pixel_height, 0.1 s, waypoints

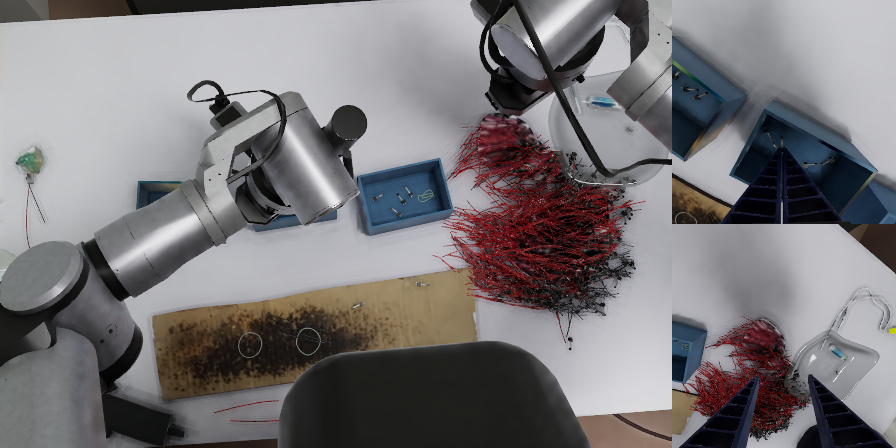R 238 989 348, 7 99 11, 81 -12 57, 50. L -78 1085 246, -18 98 12, 76 6 64, 4. Camera 1128, 0 98 19, 100 0 0

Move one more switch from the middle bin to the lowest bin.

R533094139500500500501 L269192062502500499496
